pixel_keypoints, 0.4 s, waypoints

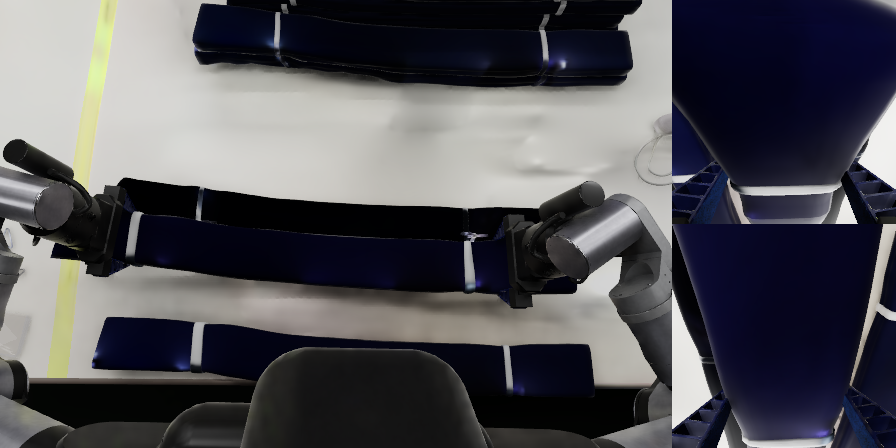R 308 81 879, -7 23 97, 0 97 -23, 96. L -398 30 893, 7 24 97, 10 -97 23, 95. Camera 1003, 0 -24 -97

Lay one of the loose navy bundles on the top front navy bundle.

R713484530683480521687536531 L296441529327443520319496531
